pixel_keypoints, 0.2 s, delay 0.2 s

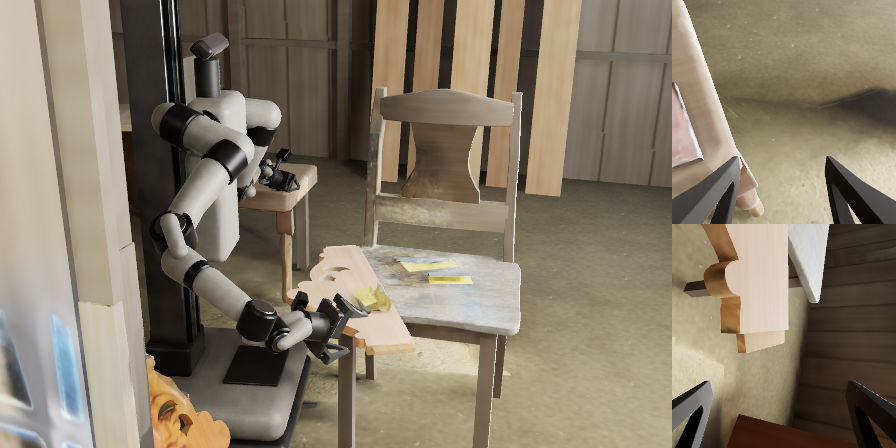R 36 222 1573, 75 19 64, 43 -87 -24, 86. L -158 -137 2720, 55 23 80, 78 19 -60, 54. Camera 827, 0 -94 -34

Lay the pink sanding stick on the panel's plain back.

R473651500505694500529626499 L435423505460438510440434507
